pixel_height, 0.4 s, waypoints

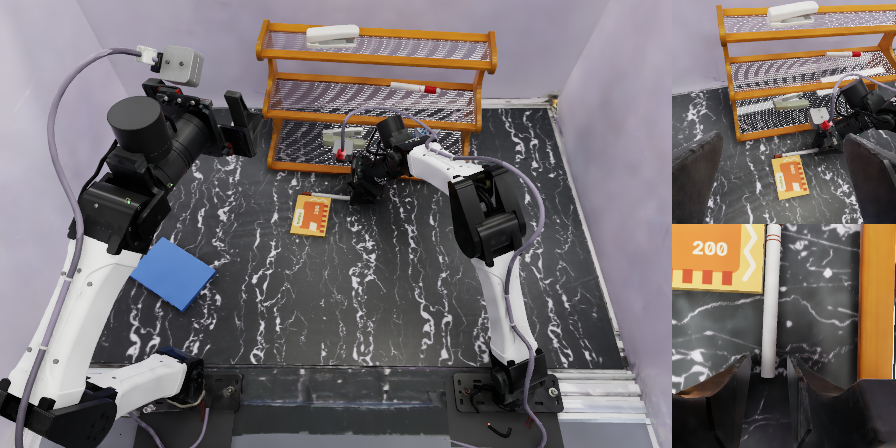R 23 927 638, -76 65 7, 10 2 99, 30. L -169 518 513, 35 11 93, 94 -12 -33, 92. Camera 946, -1 86 52, 100 2 0

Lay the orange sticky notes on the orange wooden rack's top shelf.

R349191062505527514513 L230111428500500500500
